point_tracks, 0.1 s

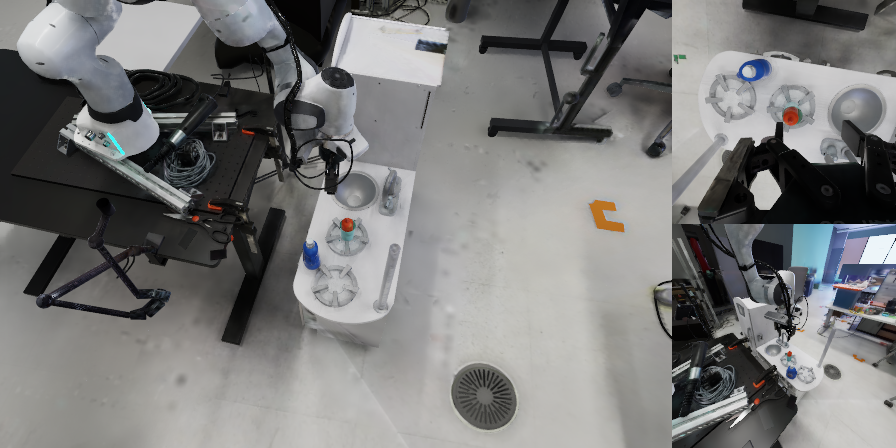R -12 -112 1235, -5 55 83, 4 -83 55, 66. Camera 1266, 0 -52 -85
0: (333.3, 151.5, 1.135)
1: (330.7, 194.9, 1.211)
2: (332.1, 169.7, 1.259)

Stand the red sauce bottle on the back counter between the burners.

0: (349.2, 179.4, 1.197)
1: (347.9, 218.2, 1.277)
2: (348.1, 192.5, 1.322)
